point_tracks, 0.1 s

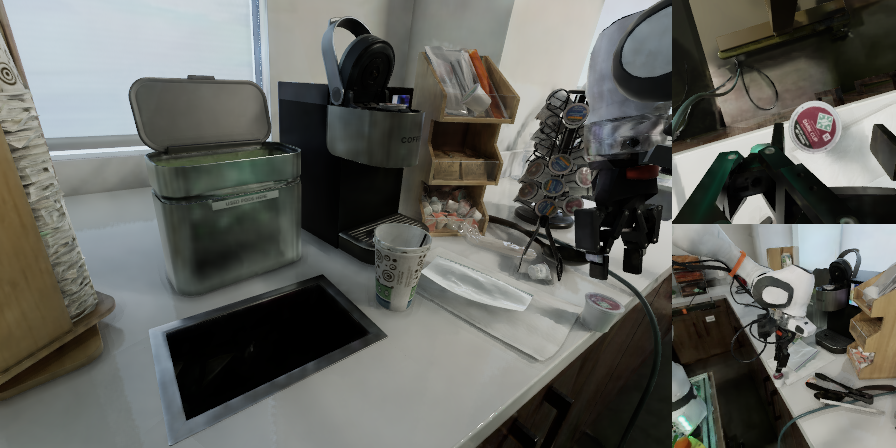R 412 71 478, 4 99 13, -96 8 -28, 66. Camera 340, 5 -91 -41
0: (620.8, 190.4, 0.463)
1: (635.8, 268.7, 0.490)
2: (593.9, 275.7, 0.466)

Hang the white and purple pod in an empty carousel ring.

0: (615.6, 205.9, 0.472)
1: (631.4, 282.3, 0.498)
2: (589.6, 289.5, 0.475)
